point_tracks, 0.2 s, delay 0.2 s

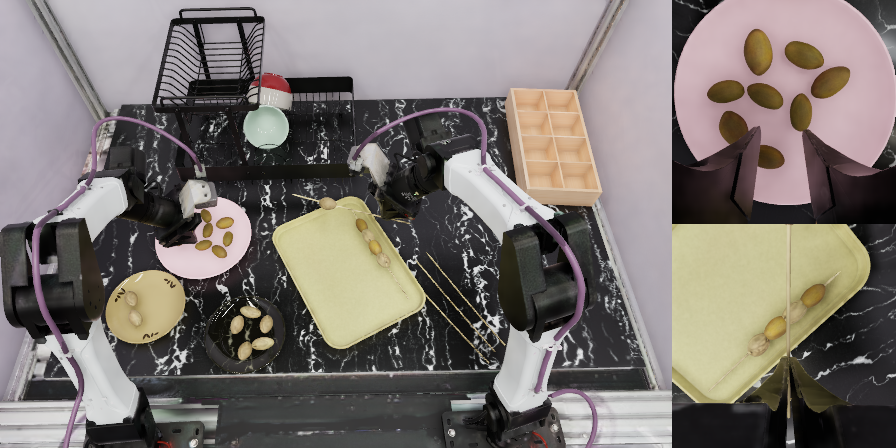R 94 -20 985, -58 29 76, 26 -82 51, 2. L -295 14 1050, 57 19 80, 32 85 -43, 34. Camera 956, -1 -53 -85
0: (429.9, 192.8, 0.894)
1: (383.7, 218.2, 0.980)
2: (386.0, 209.1, 0.991)
10: (141.1, 219.2, 0.954)
11: (194.8, 242.2, 1.038)
12: (189.5, 219.7, 1.061)

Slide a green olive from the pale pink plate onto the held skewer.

0: (430.5, 192.3, 0.894)
1: (384.4, 217.5, 0.980)
2: (386.5, 209.0, 0.990)
10: (140.7, 222.9, 0.951)
11: (196.4, 247.7, 1.028)
12: (191.8, 225.9, 1.055)
